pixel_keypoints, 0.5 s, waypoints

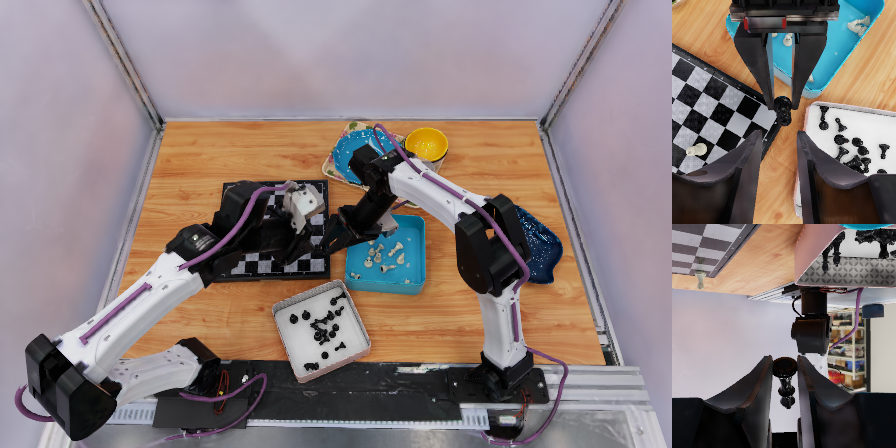R -15 48 916, -55 69 48, 52 73 -44, 18. L -57 33 843, 71 -8 70, 52 74 -43, 25. Camera 958, -2 -51 -86

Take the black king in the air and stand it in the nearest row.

R525474500490529496496539505 L433552546488549540475520539
